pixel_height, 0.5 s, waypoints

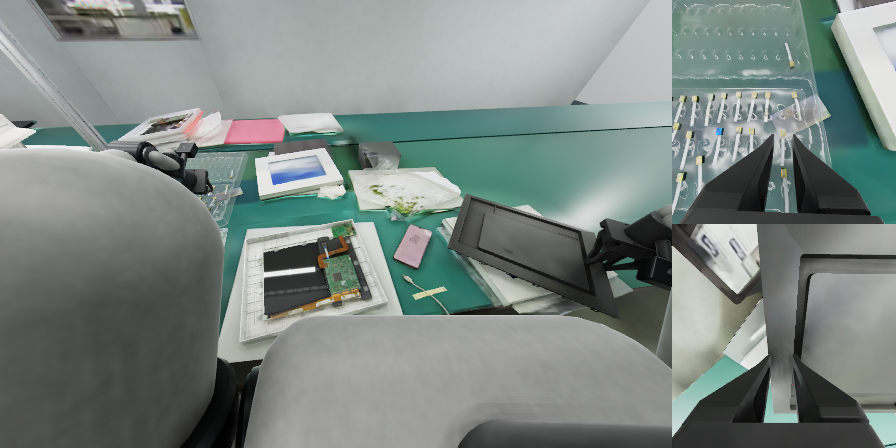R 584 374 240, 2 100 3, -84 0 55, 25. L -421 385 529, -3 77 64, 100 0 4, 22. Base. Camera 447, 0 72 69, 100 0 0

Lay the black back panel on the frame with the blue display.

R588270048500500501483 L211194036500500500499
